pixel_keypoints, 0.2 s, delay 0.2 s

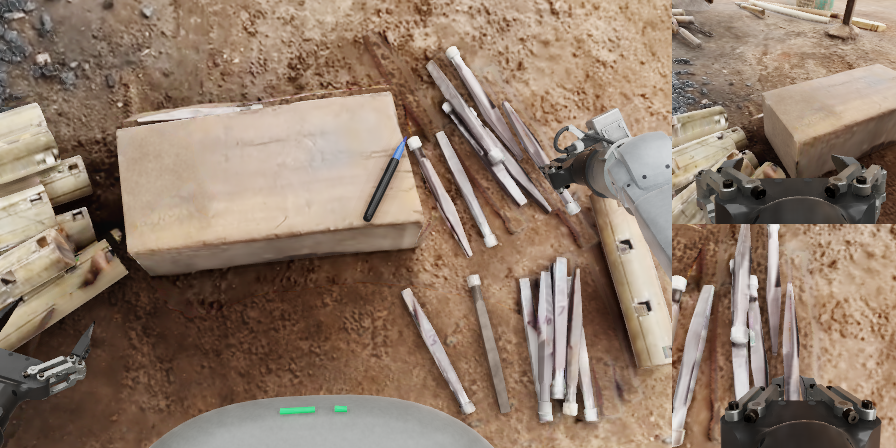R 328 -90 1299, -19 -9 98, 88 -45 13, 17. L -343 110 1019, 23 -60 77, 96 27 -8, 97. Camera 1258, 0 -28 -96

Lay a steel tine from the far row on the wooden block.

R756399467711400470722391469
